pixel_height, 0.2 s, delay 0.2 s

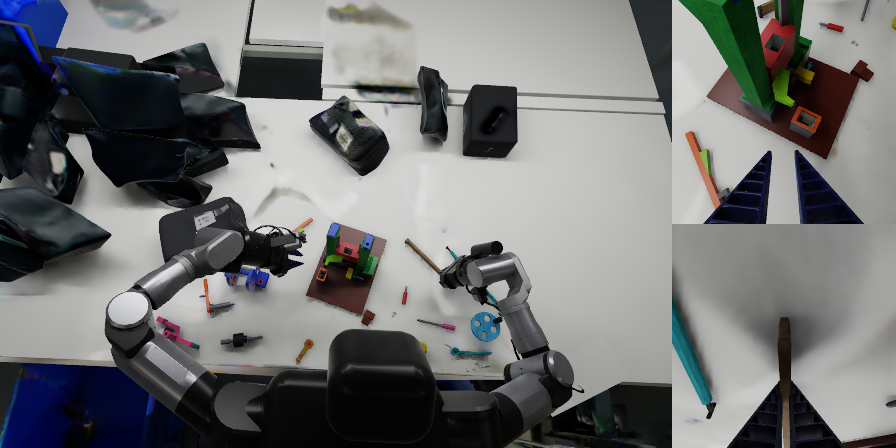R 358 1283 354, -17 97 18, -74 0 -67, 8. L -81 1155 359, 68 73 10, 15 -1 -99, 24. Camera 1298, 2 93 38, 100 -2 0

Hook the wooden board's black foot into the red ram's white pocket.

R441269037505497497492 L301258143504501500501
